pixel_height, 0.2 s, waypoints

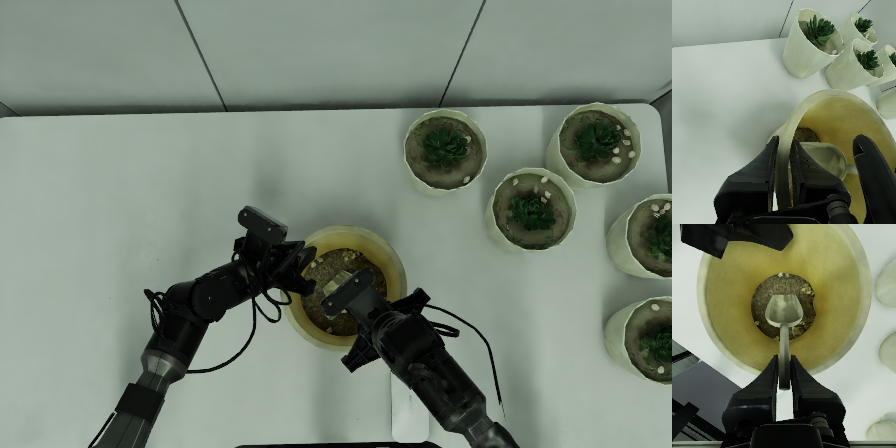R 57 977 11, -11 98 13, 74 -1 68, 11. L -48 1011 118, 60 71 37, 77 -39 -50, 11. Camera 1146, 0 99 16, 100 0 0

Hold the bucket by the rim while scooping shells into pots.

R375320164498500500489 L305251126501500501489
